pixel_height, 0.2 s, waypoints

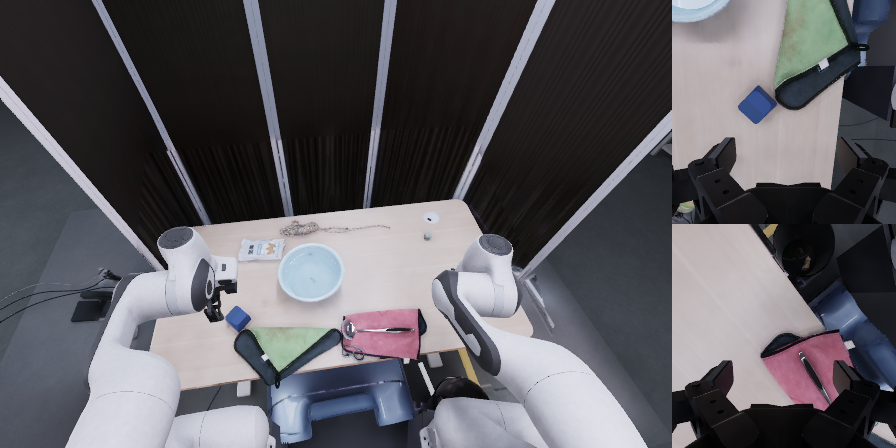R 355 890 395, 1 100 1, -50 2 -87, 85. L -335 845 379, -1 100 0, 18 0 -98, 85. Camera 1149, 0 78 62, 100 0 0

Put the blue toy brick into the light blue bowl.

R453304258499499501501
